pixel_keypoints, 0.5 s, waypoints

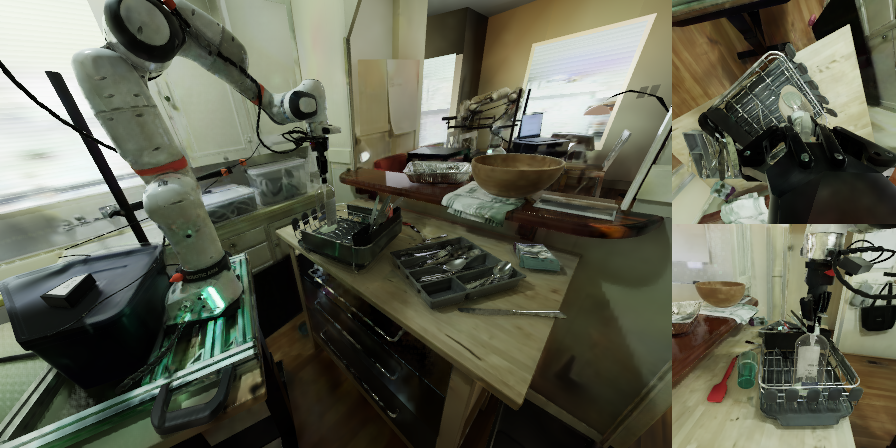R -52 -185 907, 9 91 41, -22 -39 90, 30. Camera 505, -10 -90 -43

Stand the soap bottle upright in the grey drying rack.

R485391510489436527489434497
